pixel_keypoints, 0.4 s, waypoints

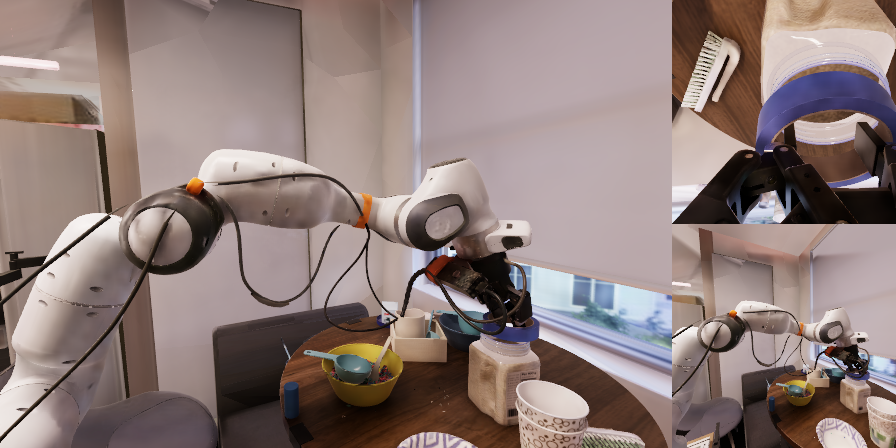R 340 197 641, 42 89 19, -25 -9 97, 47. Camera 437, -2 -100 -10

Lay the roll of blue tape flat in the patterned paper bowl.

R653540493688632482657611504
